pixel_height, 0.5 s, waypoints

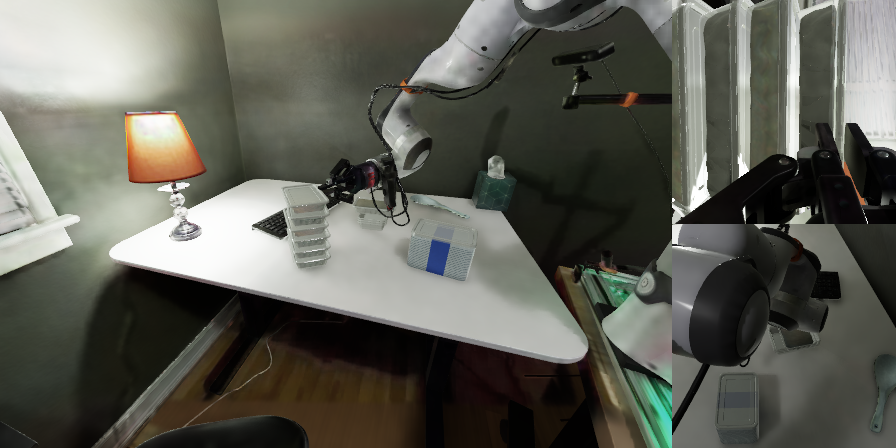R -33 228 653, -84 14 -52, -14 -99 -4, 14. Camera 414, 0 45 89, 100 0 0

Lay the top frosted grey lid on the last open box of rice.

R337184200508494489499
